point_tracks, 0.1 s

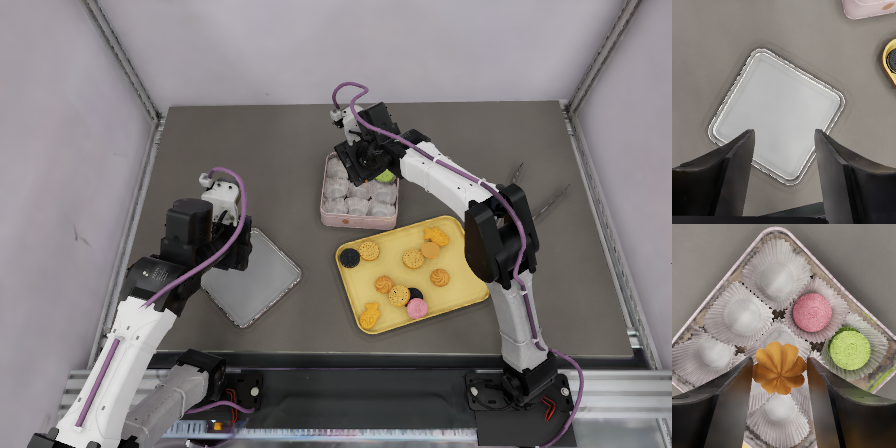R 53 -121 1061, -36 -6 93, 79 -54 27, 44. L -192 37 872, 22 -31 92, 97 20 -16, 50. Camera 965, -4 -49 -87
0: (382.2, 169.5, 0.950)
1: (348.0, 179.0, 1.053)
2: (369.4, 165.0, 1.070)
10: (205.1, 268.7, 0.762)
11: (252.6, 247.3, 0.867)
12: (218.5, 239.6, 0.878)

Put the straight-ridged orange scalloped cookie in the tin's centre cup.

0: (382.1, 172.0, 0.958)
1: (355.6, 176.9, 1.067)
2: (362.3, 172.5, 1.073)
10: (205.1, 268.7, 0.761)
11: (252.7, 247.3, 0.867)
12: (218.5, 239.5, 0.878)
